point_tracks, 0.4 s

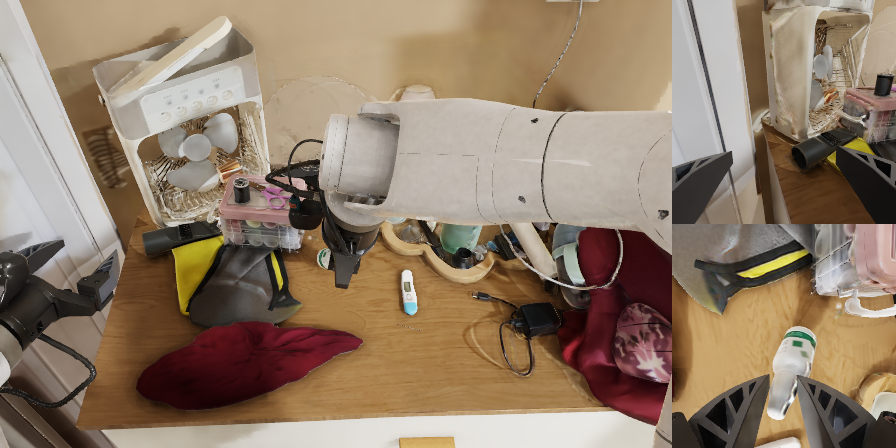R 15 50 739, -11 45 88, 13 -88 46, 21. L -340 39 698, 22 -53 82, 97 18 -14, 90. Camera 661, 1 -65 -76
0: (358.9, 220.1, 0.633)
1: (344.7, 271.9, 0.729)
2: (348.3, 245.7, 0.748)
10: (21.5, 312.7, 0.600)
11: (121.9, 260.8, 0.691)
12: (48.5, 245.3, 0.706)

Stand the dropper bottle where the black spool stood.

0: (349.8, 206.3, 0.629)
1: (352.4, 260.8, 0.725)
2: (350.5, 248.6, 0.736)
